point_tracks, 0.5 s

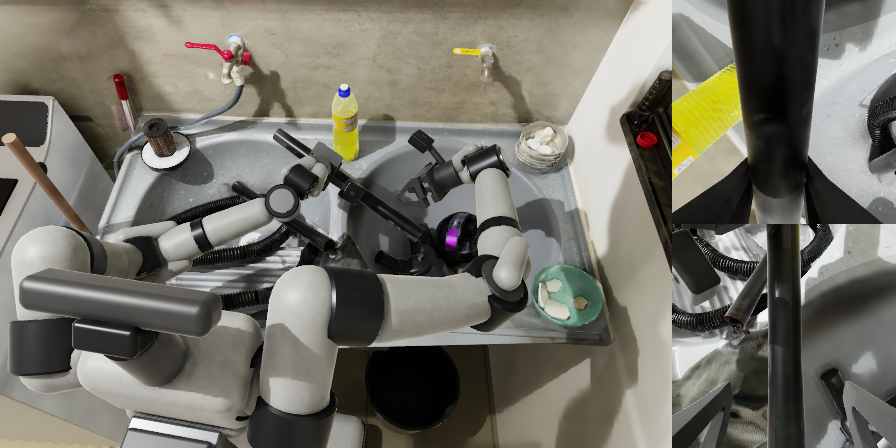R 151 -65 1039, -72 31 62, 49 -40 77, 70. L -26 -128 1110, 14 -13 98, -55 81 18, 31. Base. Camera 963, -2 -55 -84
0: (453.8, 173.1, 0.965)
1: (397.5, 201.7, 1.005)
2: (413.2, 186.9, 1.074)
10: (315.4, 169.3, 0.992)
11: (319.0, 177.6, 1.115)
12: (331.0, 159.4, 1.105)
base: (0.000, 0.000, 0.000)

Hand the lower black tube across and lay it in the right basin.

0: (429.2, 182.9, 1.000)
1: (376.5, 211.1, 1.042)
2: (393.5, 195.9, 1.111)
10: (315.4, 169.3, 0.992)
11: (320.9, 174.8, 1.113)
12: (329.1, 162.3, 1.107)
